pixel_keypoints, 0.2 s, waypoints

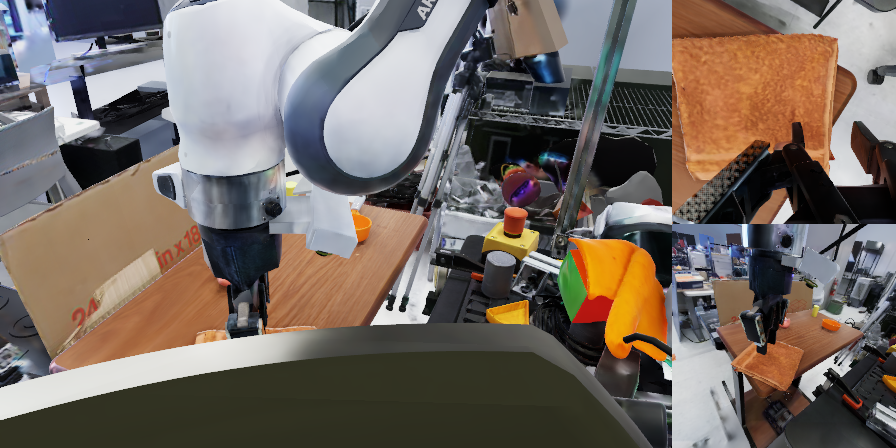R -83 135 539, 1 88 47, 9 47 -88, 40. Camera 475, 0 -88 -48

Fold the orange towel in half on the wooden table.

R402549496415668495411724503
